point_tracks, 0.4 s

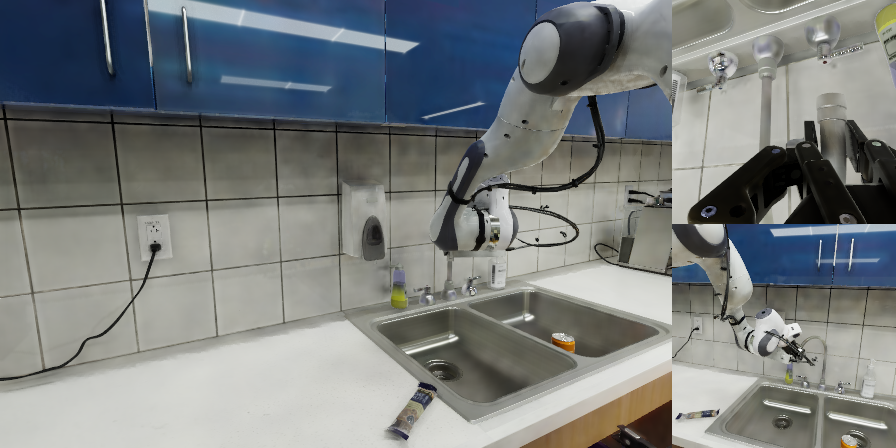R 353 83 1007, 3 54 84, -100 3 1, 24. Camera 450, -3 -99 -13
0: (462.0, 230.6, 0.906)
1: (457.6, 250.8, 1.007)
2: (443.2, 251.3, 1.007)

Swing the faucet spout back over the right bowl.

0: (478.3, 231.2, 0.900)
1: (471.6, 251.2, 1.001)
2: (457.2, 251.6, 1.001)
